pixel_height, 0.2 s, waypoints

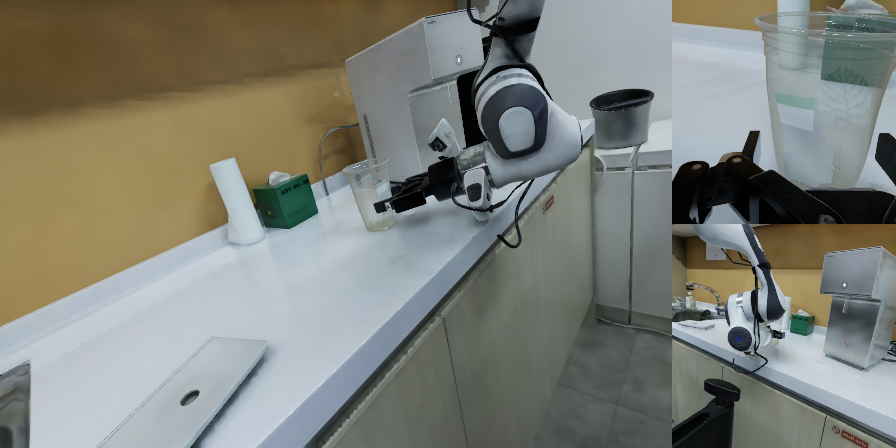R 42 197 666, -91 17 37, 38 0 93, 83. Camera 254, -8 31 95, 97 26 0

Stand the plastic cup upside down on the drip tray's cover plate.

R375206049499503497501
